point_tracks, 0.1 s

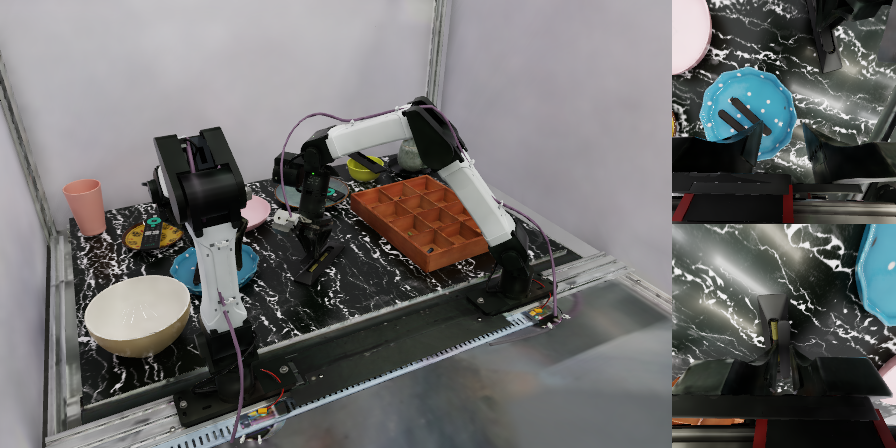R -57 62 1196, -18 96 20, -89 -25 38, 17. L -228 70 1110, 49 35 80, 74 32 -59, 61. Camera 705, 0 -86 -51
0: (320.3, 200.3, 1.172)
1: (318.1, 253.1, 1.189)
2: (304.3, 248.8, 1.203)
10: (189.3, 238.4, 1.014)
11: (241.4, 263.8, 1.086)
12: (218.0, 250.1, 1.134)

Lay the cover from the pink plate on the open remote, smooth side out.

0: (325.3, 201.1, 1.170)
1: (321.5, 253.3, 1.189)
2: (313.3, 251.0, 1.197)
10: (189.4, 238.3, 1.014)
11: (241.5, 263.8, 1.086)
12: (218.0, 250.1, 1.134)
